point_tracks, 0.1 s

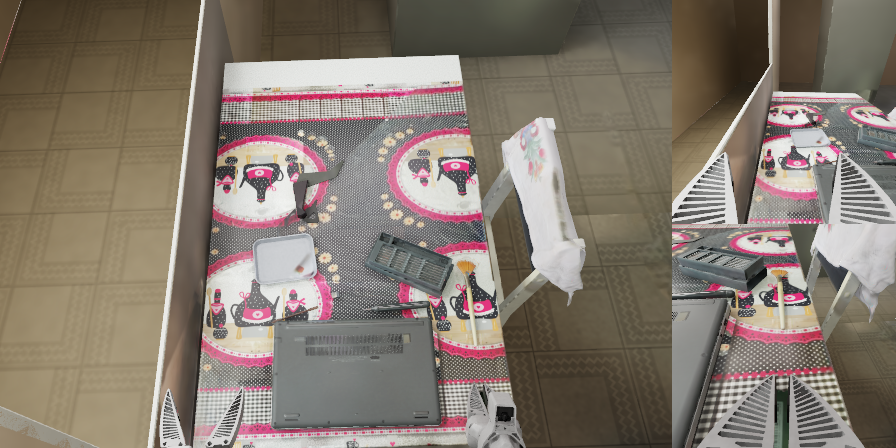R 310 359 1271, 4 -28 96, 100 3 -4, 14. L -234 308 1064, -1 -65 76, 100 -4 -2, 119. Camera 1309, -2 -49 -87
0: (492.0, 425.0, 1.156)
1: (472.4, 390.7, 1.271)
2: (488.3, 391.3, 1.270)
10: (194.3, 458.7, 0.973)
11: (244.3, 393.8, 1.062)
12: (167.3, 396.6, 1.065)

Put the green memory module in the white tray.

0: (494.3, 434.0, 1.150)
1: (473.1, 399.4, 1.266)
2: (488.8, 399.5, 1.265)
